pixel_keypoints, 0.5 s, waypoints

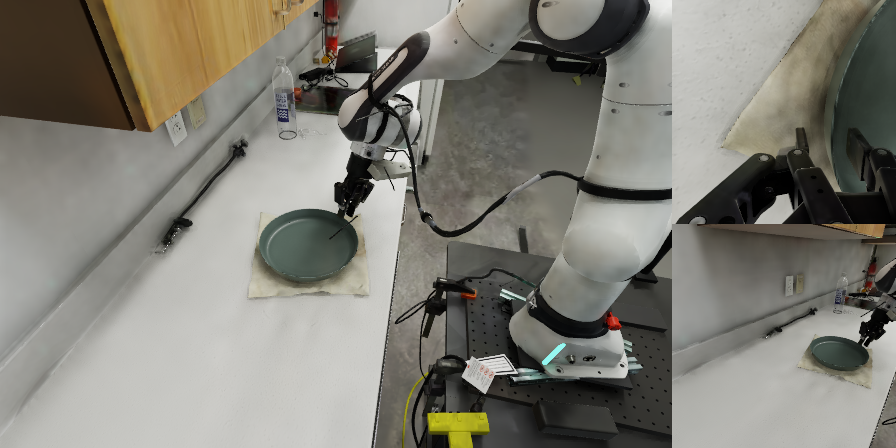R 27 -30 980, -29 86 43, -68 13 -72, 33. Camera 870, 0 -75 -66

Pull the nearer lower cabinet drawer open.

R555401513541459511529458522
